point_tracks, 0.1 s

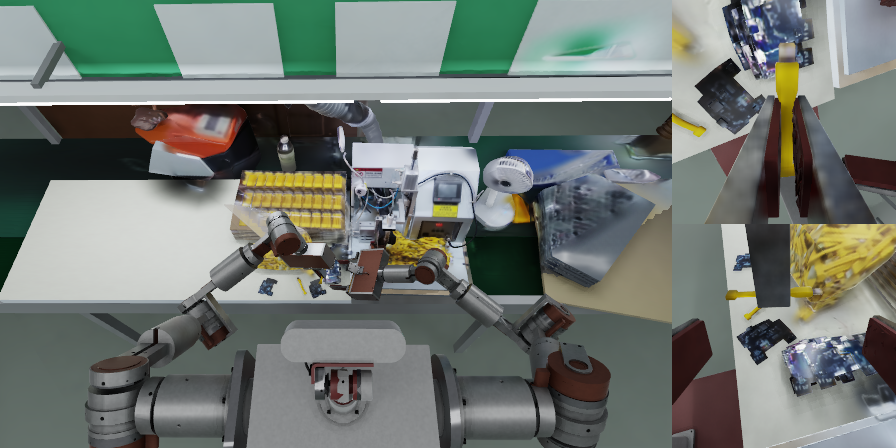R 8 160 1300, -81 8 58, 27 -83 49, 83. L -45 158 1309, 37 55 75, 90 -1 -43, 5. Camera 1302, -2 -51 -86
0: (370.8, 274.1, 1.231)
1: (334.0, 289.3, 1.275)
2: (342.6, 260.2, 1.326)
10: (306.2, 255.0, 1.219)
11: (325.4, 273.7, 1.303)
12: (318.5, 273.3, 1.314)

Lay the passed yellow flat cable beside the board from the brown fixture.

0: (380.9, 276.5, 1.227)
1: (343.4, 289.9, 1.275)
2: (353.5, 261.3, 1.326)
10: (301.4, 259.2, 1.217)
11: (317.6, 276.0, 1.310)
12: (311.4, 276.4, 1.316)
